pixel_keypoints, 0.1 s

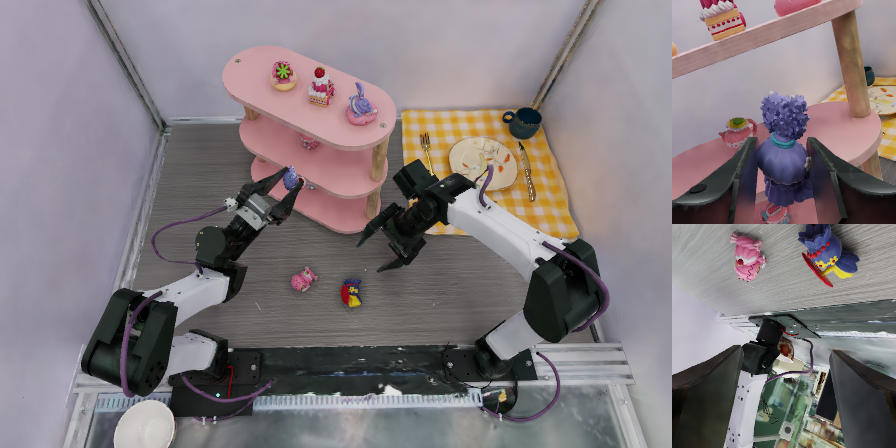R 81 66 887, -49 47 74, 65 76 -5, 63. L -92 -92 824, 65 -76 -5, 76 65 -3, 35. Camera 955, -1 -50 -87

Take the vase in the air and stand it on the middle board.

R557519510517530520542576514 L412487514451426521444417523
